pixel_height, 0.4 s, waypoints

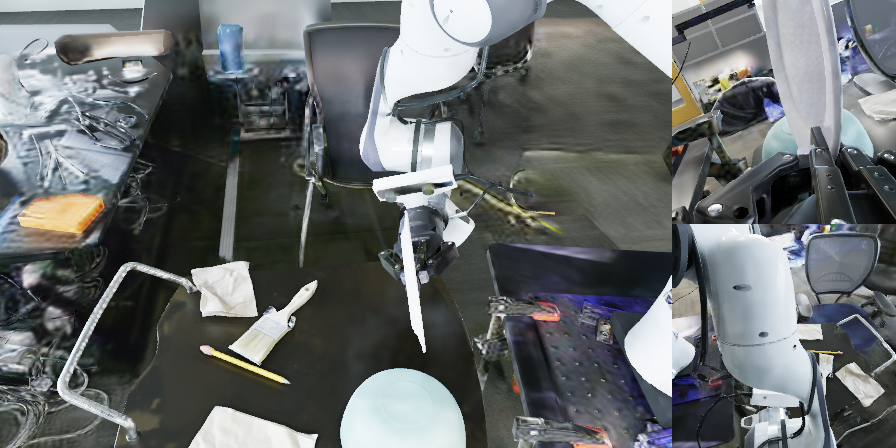R 115 511 572, -22 6 -97, -91 35 23, 6. Camera 633, 0 57 82, 100 0 0

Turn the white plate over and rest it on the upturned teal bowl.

R426314129498484448494
